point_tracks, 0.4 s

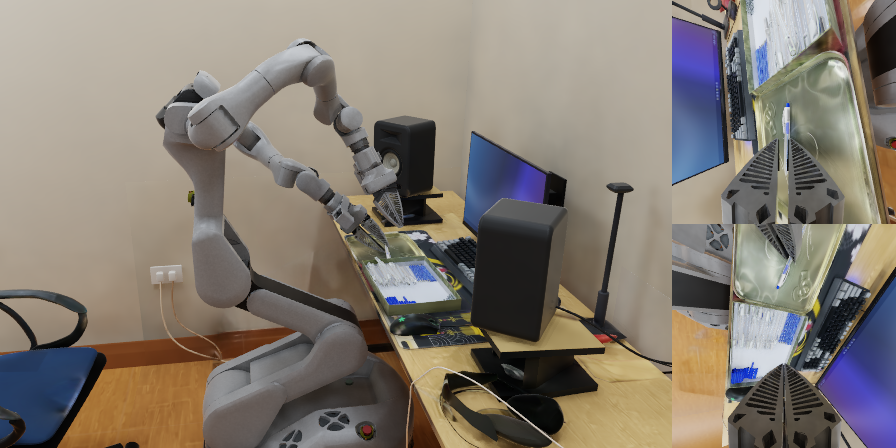R 185 -2 1890, 46 89 2, 84 -44 31, 0. L 157 73 2116, 74 64 18, -67 70 26, 15. Camera 823, 0 -94 -34
0: (380.5, 187.1, 1.887)
1: (396.3, 225.0, 1.887)
2: (401.9, 222.0, 1.893)
10: (356.9, 222.8, 2.094)
11: (380.2, 249.9, 2.121)
12: (387.5, 242.5, 2.112)

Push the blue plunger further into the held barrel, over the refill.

0: (380.9, 185.9, 1.883)
1: (394.7, 225.0, 1.881)
2: (404.1, 219.9, 1.891)
10: (356.2, 222.1, 2.095)
11: (379.6, 249.2, 2.121)
12: (386.8, 241.9, 2.112)
